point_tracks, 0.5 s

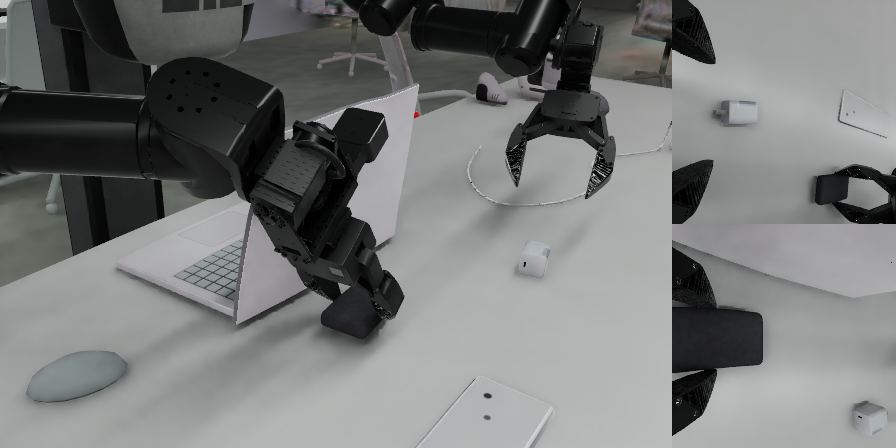R 30 98 772, 27 55 79, 86 24 -46, 62. L 309 -40 932, -31 91 -28, -91 -20 36, 92. Camera 443, 3 -90 -43
0: (333.9, 254.4, 0.677)
1: (332.1, 295.7, 0.791)
2: (391.4, 316.0, 0.754)
10: (566.7, 125.0, 0.966)
11: (510.4, 189.6, 0.952)
12: (590.5, 203.9, 0.911)

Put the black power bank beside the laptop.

0: (330.5, 261.8, 0.689)
1: (325.1, 300.5, 0.805)
2: (391.2, 323.6, 0.763)
10: (566.7, 125.0, 0.966)
11: (510.4, 189.7, 0.952)
12: (590.5, 203.8, 0.911)
